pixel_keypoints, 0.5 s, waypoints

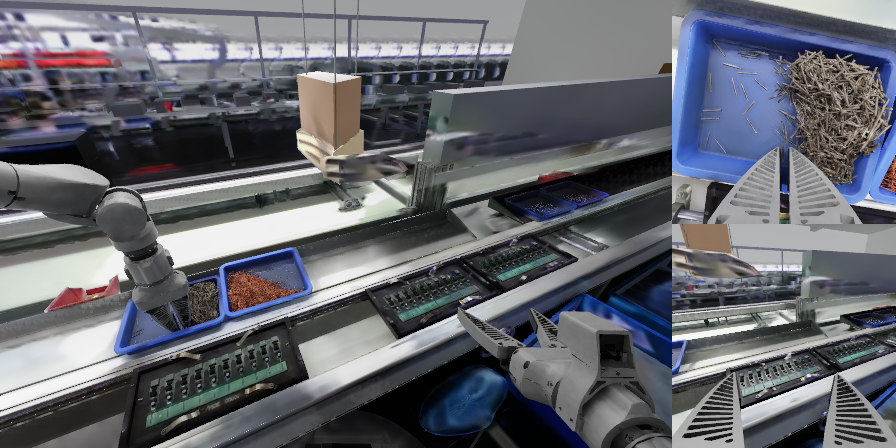R 294 167 495, 1 -20 98, 100 1 -1, 119. L -385 256 674, 1 84 54, 83 -31 46, 9. Base. Camera 595, -1 -84 -54

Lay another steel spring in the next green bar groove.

R709704500 L329604499351651497342656503 B500500500
